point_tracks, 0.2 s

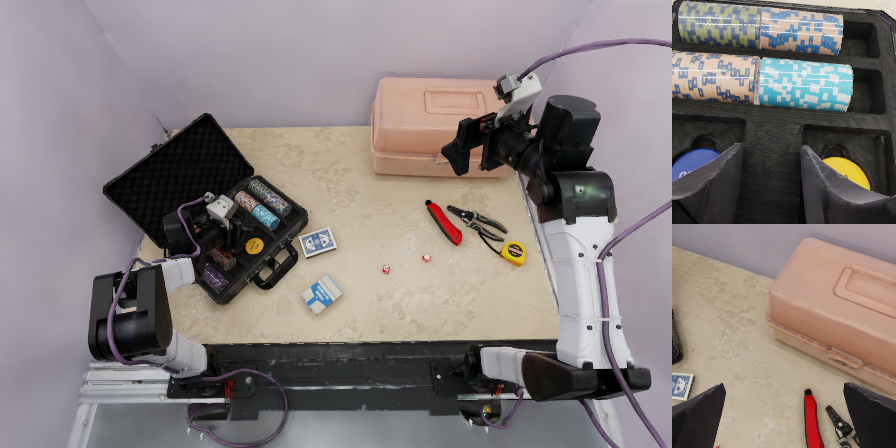R 247 -157 683, -40 -56 72, 90 -38 20, 90. L -248 7 981, 56 -47 68, 80 51 -31, 42. Camera 925, -1 -47 -88
0: (516.4, 169.2, 0.596)
1: (443.1, 150.1, 0.672)
2: (492.0, 130.2, 0.693)
10: (207.9, 249.8, 0.899)
11: (252.1, 232.5, 0.971)
12: (235.3, 220.7, 0.990)

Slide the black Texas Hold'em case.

0: (516.5, 169.4, 0.596)
1: (443.1, 150.2, 0.672)
2: (492.0, 130.3, 0.693)
10: (205.7, 249.2, 0.899)
11: (243.0, 227.1, 0.980)
12: (237.4, 223.5, 0.985)
